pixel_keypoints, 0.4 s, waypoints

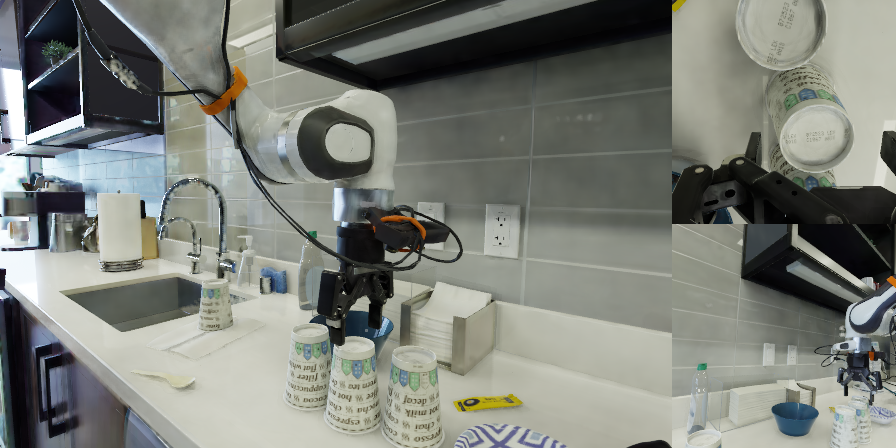R 32 166 562, -3 100 8, -65 4 -76, 84. Camera 341, 1 -100 -9

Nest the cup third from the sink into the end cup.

R519565506538669507495701510
